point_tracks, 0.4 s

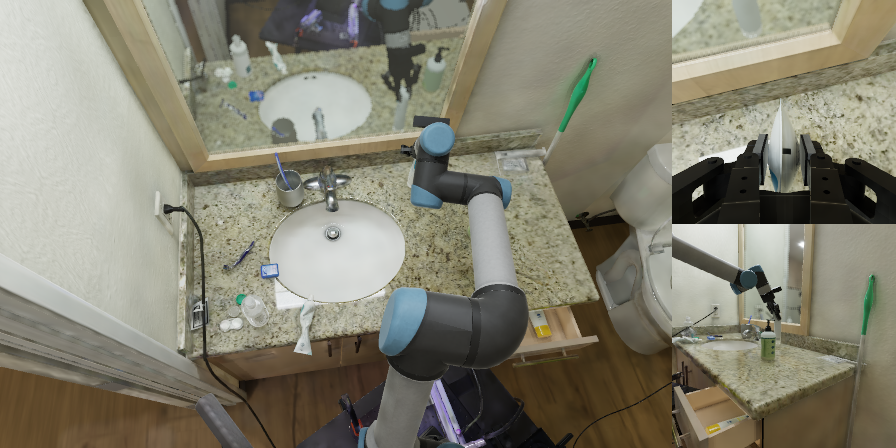R 247 -201 1256, 6 -3 100, 99 11 -6, 23. Camera 1213, 0 -45 -89
0: (426.9, 149.3, 1.137)
1: (413.3, 154.5, 1.258)
2: (428.1, 155.9, 1.255)

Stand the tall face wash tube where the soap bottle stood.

0: (426.0, 153.2, 1.150)
1: (405.8, 157.7, 1.272)
2: (433.7, 160.5, 1.267)
